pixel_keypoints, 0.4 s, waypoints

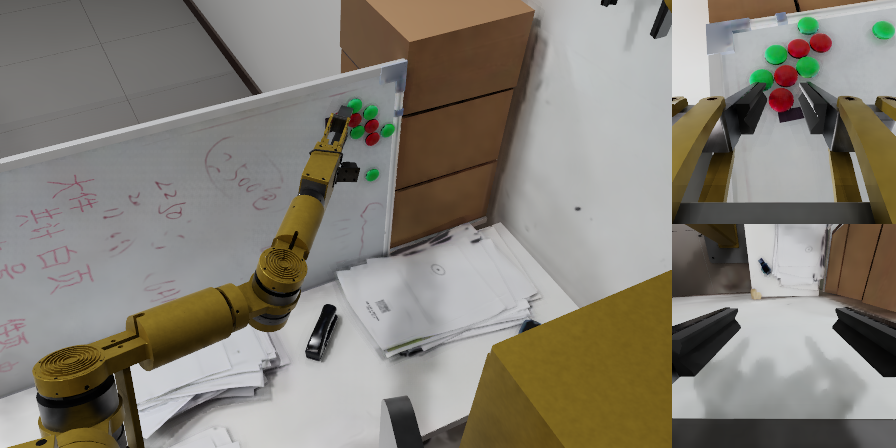R 439 -299 946, 1 70 72, -41 -65 64, 91. L 12 -170 1090, 21 -61 77, -17 75 64, 35. Camera 1084, 0 -70 -71

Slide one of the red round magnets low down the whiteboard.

R821110499 L491407500505367496509337504
